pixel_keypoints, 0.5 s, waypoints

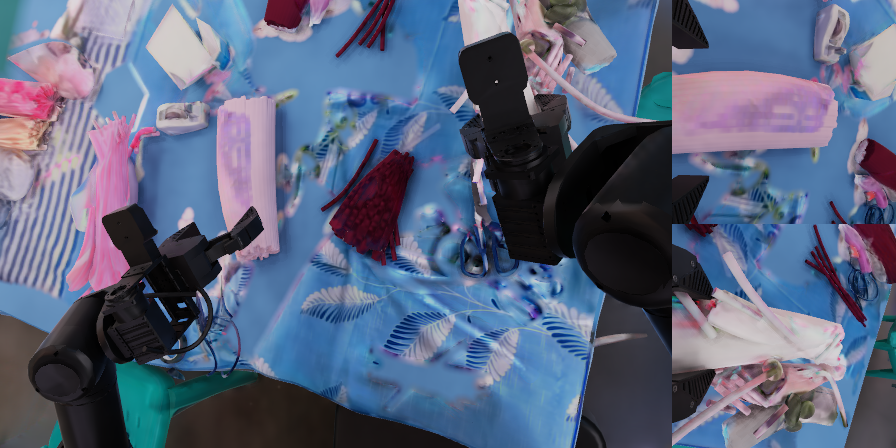R 216 -135 602, 20 -45 87, 90 -26 -34, 61. L -172 -11 783, 24 -46 85, 91 -21 -37, 108. Camera 720, -40 -20 -89

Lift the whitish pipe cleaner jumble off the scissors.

R702321463665298460699277484 L359547500427476501364502499
